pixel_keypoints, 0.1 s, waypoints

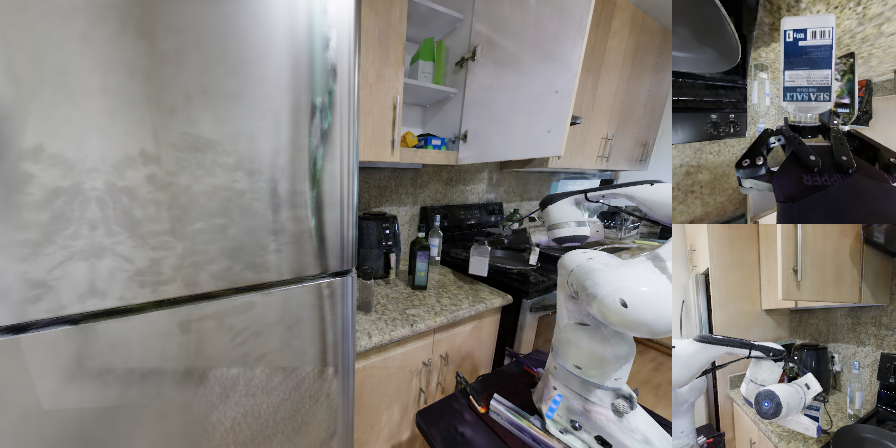R 674 84 958, -66 22 72, -71 13 -69, 55. Camera 499, -1 -98 -20

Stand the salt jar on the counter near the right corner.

R672528511640531496638533524
